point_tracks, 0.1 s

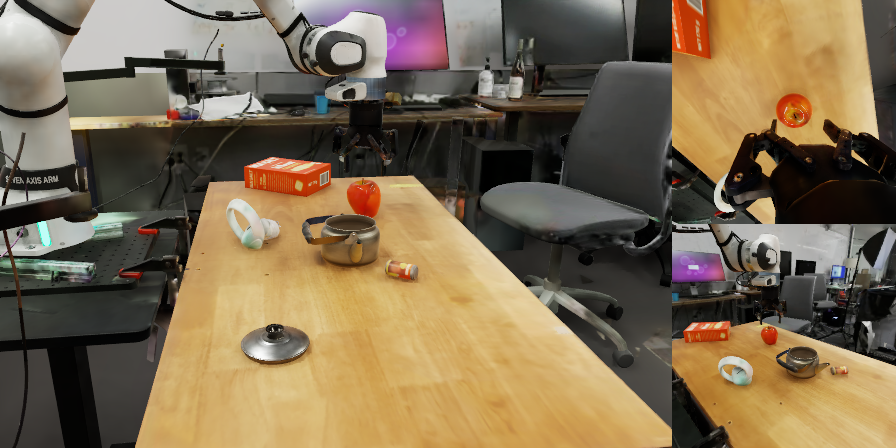R 66 -115 1348, 0 94 34, 94 11 -31, 79. Camera 435, 0 -95 -33
0: (365.9, 120.9, 1.307)
1: (344.5, 171.9, 1.363)
2: (386.3, 175.4, 1.333)

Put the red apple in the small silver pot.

0: (366.4, 113.4, 1.311)
1: (344.8, 164.4, 1.367)
2: (386.0, 168.3, 1.334)
